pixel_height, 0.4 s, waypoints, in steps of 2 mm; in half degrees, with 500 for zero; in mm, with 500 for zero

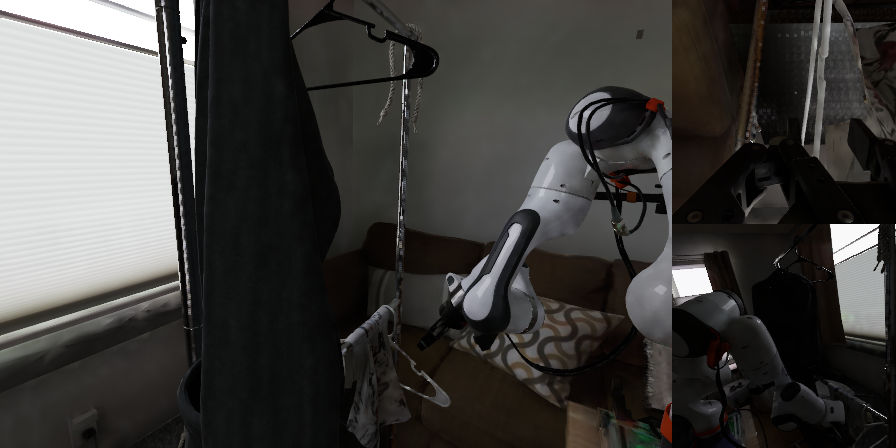R 248 490 826, -43 82 37, -64 1 -77, 38. Camera 838, 0 19 98, 100 0 0

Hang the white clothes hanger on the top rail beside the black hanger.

R418340176502497506501
